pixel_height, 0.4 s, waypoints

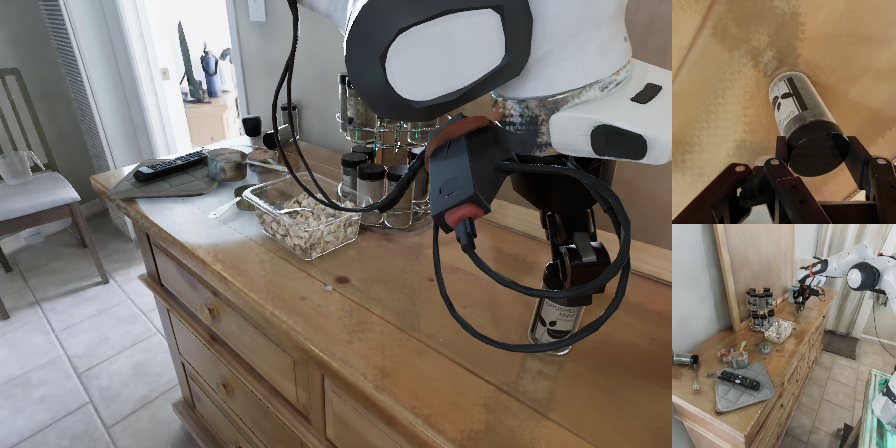R 230 245 332, 34 93 12, 16 -18 97, 46. Camera 332, -1 48 88, 100 2 0

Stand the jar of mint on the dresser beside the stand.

R569272093500500501520
